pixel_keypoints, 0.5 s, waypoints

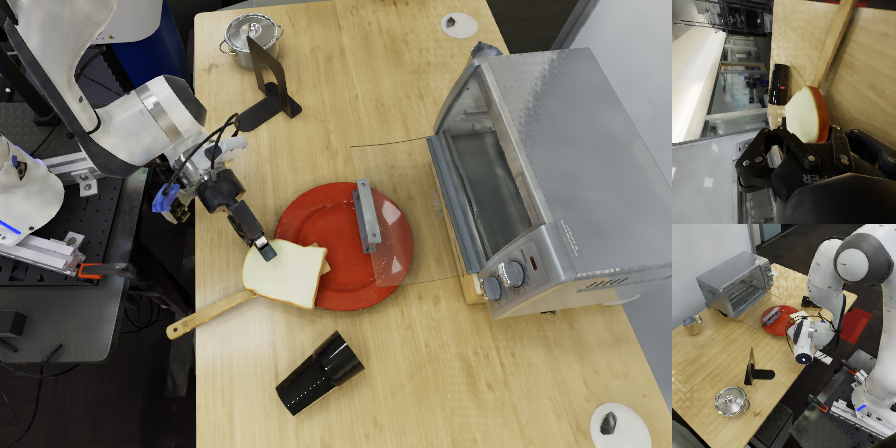R -117 57 741, 59 81 0, -22 16 96, 61. Camera 747, 0 -44 -90

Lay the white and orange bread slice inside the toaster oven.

R388458508427534487427548494
